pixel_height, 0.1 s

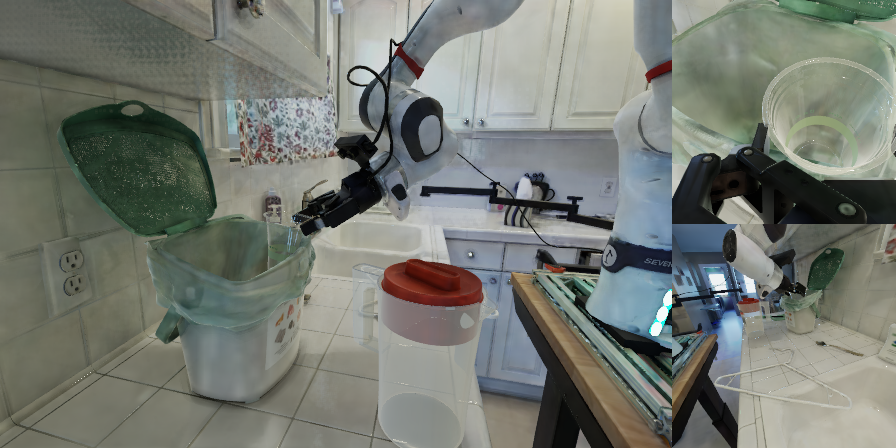R -71 139 590, -86 45 -26, -28 1 96, 89. Camera 370, 0 22 97, 100 -1 0

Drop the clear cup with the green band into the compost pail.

R306223235500499503500
